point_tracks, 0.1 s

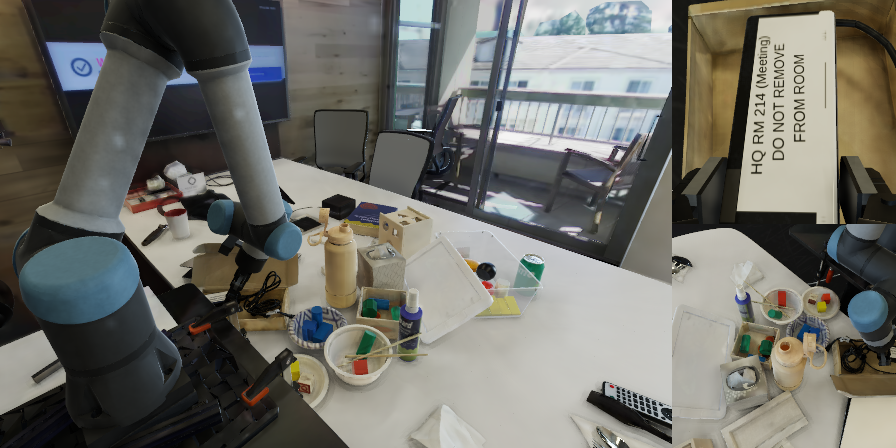R -282 194 889, -49 81 32, 2 -36 93, 45. Camera 645, -2 -90 -44
0: (250.1, 261.1, 0.851)
1: (228.1, 302.2, 0.859)
2: (235.7, 288.8, 0.920)

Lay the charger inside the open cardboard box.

0: (250.2, 262.1, 0.857)
1: (229.3, 301.7, 0.870)
2: (235.1, 291.0, 0.919)
